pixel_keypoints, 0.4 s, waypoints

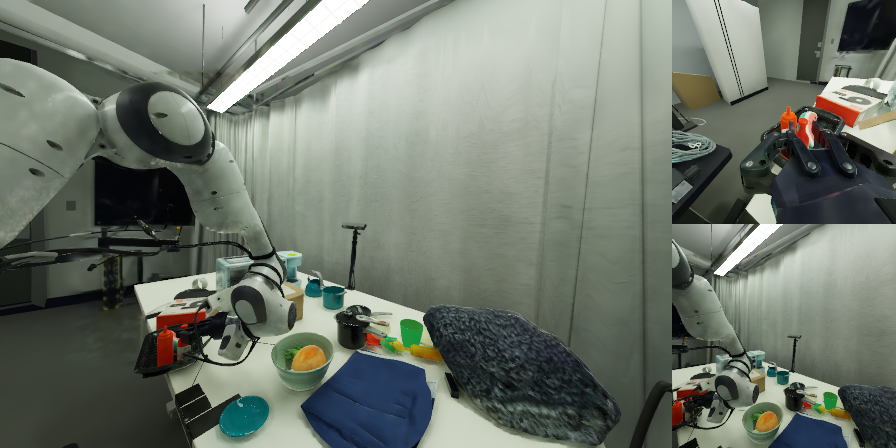R -442 313 613, -96 21 19, 20 0 98, 37. Camera 449, 3 -100 -4

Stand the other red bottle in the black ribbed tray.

R398629484351644475372629495
